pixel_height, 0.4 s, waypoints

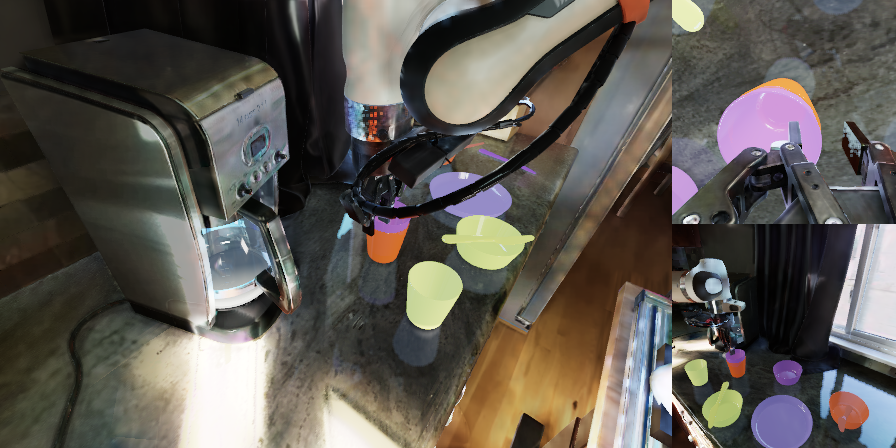R 77 343 437, 10 99 6, -71 11 -70, 37. Camera 446, 2 62 78, 100 -3 0

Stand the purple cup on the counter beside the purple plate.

R376222101503500500463
